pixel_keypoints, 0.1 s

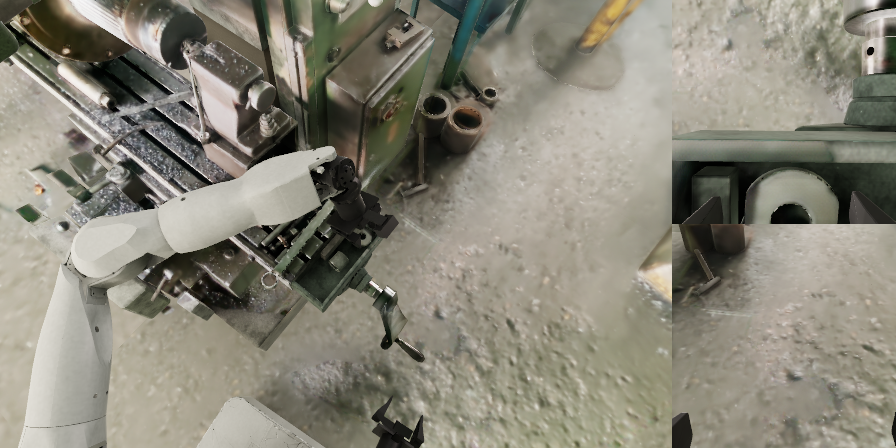R 189 507 1076, 50 -57 65, 85 48 -22, 89. L 63 24 887, 33 59 74, -62 72 -31, 54. Base. Camera 820, 0 -39 -92

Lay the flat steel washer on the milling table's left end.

L512466503517537502539497504 B500500500
